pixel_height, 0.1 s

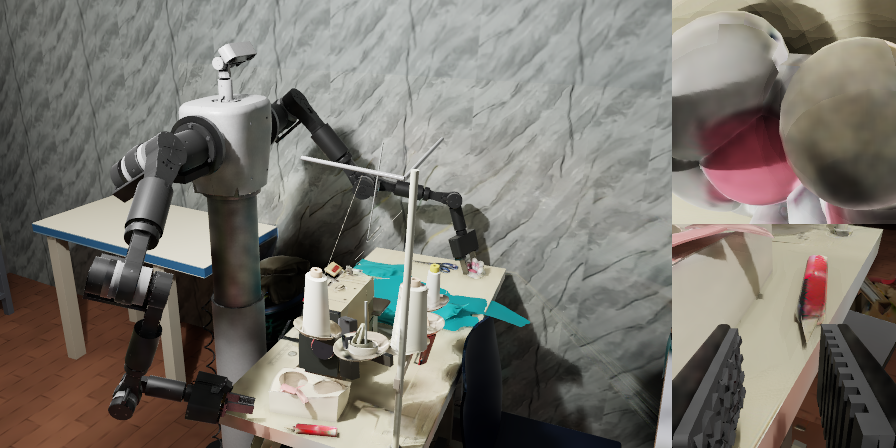R -213 919 1224, 97 25 2, 2 -1 -100, 22. L 524 964 2134, 26 94 -22, 65 0 76, 67. Camera 984, 0 34 94, 100 0 0

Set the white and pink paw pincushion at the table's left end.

R255410059501501499499 L470268020500501500460
